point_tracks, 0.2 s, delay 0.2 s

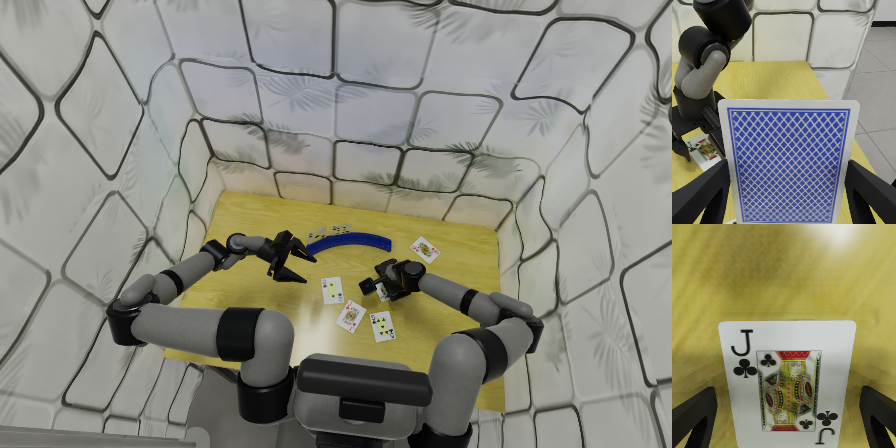R 172 202 1266, -2 50 87, -39 -80 45, 77. L -74 120 1032, 89 45 4, -36 76 -54, 62. Camera 1210, 3 -49 -87
0: (395.5, 272.3, 1.162)
1: (396.7, 300.4, 1.244)
2: (383.0, 273.9, 1.288)
10: (266.5, 249.4, 1.027)
11: (301.4, 283.2, 1.010)
12: (313.9, 257.3, 1.054)

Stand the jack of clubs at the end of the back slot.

0: (397.0, 270.8, 1.155)
1: (397.8, 299.4, 1.237)
2: (383.6, 272.4, 1.281)
10: (267.4, 248.9, 1.025)
11: (302.3, 282.3, 1.008)
12: (314.5, 258.3, 1.048)
